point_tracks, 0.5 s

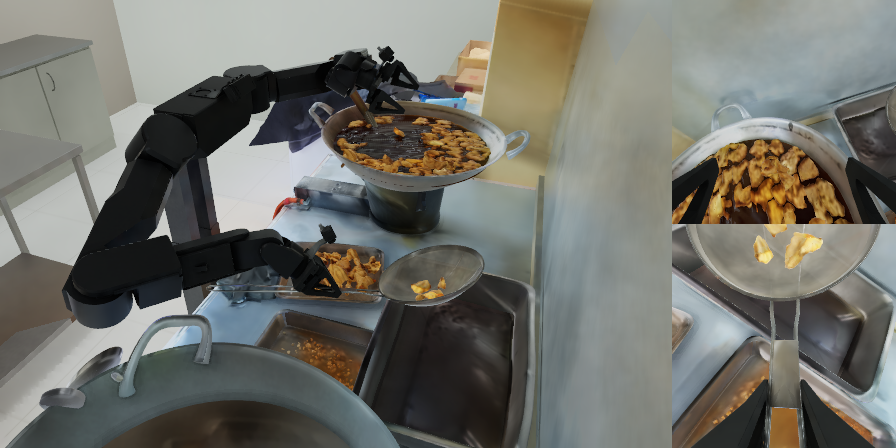R -4 140 1047, 76 56 32, 19 28 -94, 25. L 181 -320 1252, 88 47 -7, -43 74 -52, 99. Camera 924, 0 -83 -56
0: (289.3, 259.7, 1.009)
1: (332.4, 285.7, 1.068)
2: (336.3, 294.4, 1.026)
10: (365.5, 76.4, 1.260)
11: (398.9, 112.2, 1.221)
12: (415.6, 83.9, 1.283)

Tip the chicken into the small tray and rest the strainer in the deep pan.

0: (276.5, 261.9, 1.019)
1: (319.5, 290.0, 1.071)
2: (323.2, 291.3, 1.053)
